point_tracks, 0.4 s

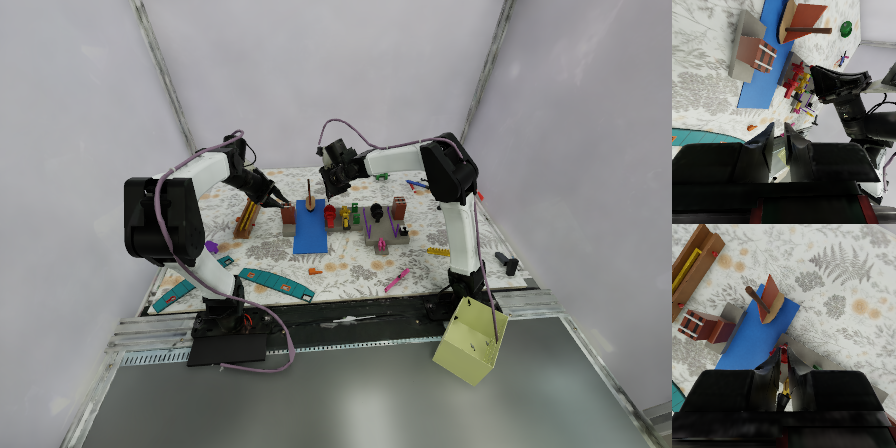R -24 -106 985, -43 8 90, 83 -37 43, 9. L -163 -68 845, 46 22 86, 62 -77 -14, 17. Camera 707, 0 -73 -69
0: (344.8, 186.9, 0.877)
1: (325.5, 195.0, 0.979)
2: (332.6, 192.3, 0.991)
10: (252.8, 188.2, 0.742)
11: (285.1, 196.5, 0.843)
12: (277.6, 206.2, 0.848)

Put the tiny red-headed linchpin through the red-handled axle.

0: (344.9, 189.9, 0.881)
1: (326.7, 196.3, 0.985)
2: (331.5, 194.4, 0.993)
10: (252.8, 188.2, 0.742)
11: (285.2, 196.3, 0.843)
12: (277.5, 206.3, 0.848)
